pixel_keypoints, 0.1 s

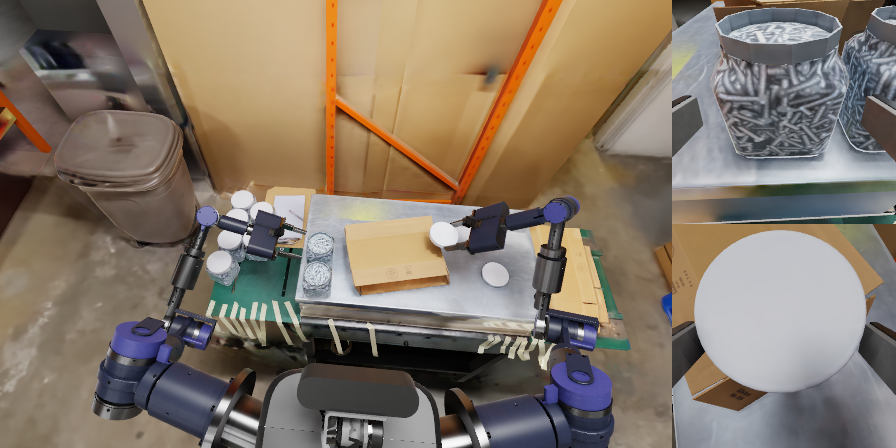R 367 39 1177, -62 22 75, 37 -76 53, 88. L -122 70 1267, 93 29 24, -12 84 -53, 90. Camera 1360, 2 -53 -85

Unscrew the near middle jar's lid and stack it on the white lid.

R670523473633546492637520471
